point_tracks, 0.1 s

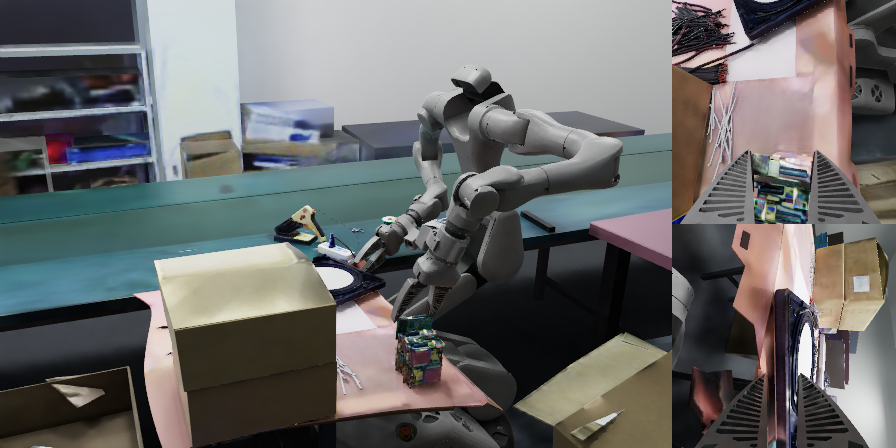R 75 127 1954, -68 55 -49, -25 -80 -54, 38. L 174 215 1477, -34 83 45, 89 13 44, 79. Camera 822, 0 -94 -34
0: (385.7, 243.6, 2.013)
1: (362.7, 272.9, 1.970)
2: (358.3, 258.2, 1.938)
10: (432.8, 275.9, 1.424)
11: (429.3, 318.5, 1.499)
12: (393.4, 315.7, 1.455)

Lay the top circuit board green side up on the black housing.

0: (385.8, 243.6, 2.014)
1: (362.8, 273.1, 1.971)
2: (358.3, 258.0, 1.938)
10: (430.2, 260.8, 1.444)
11: (418.2, 305.0, 1.503)
12: (396.8, 300.3, 1.482)
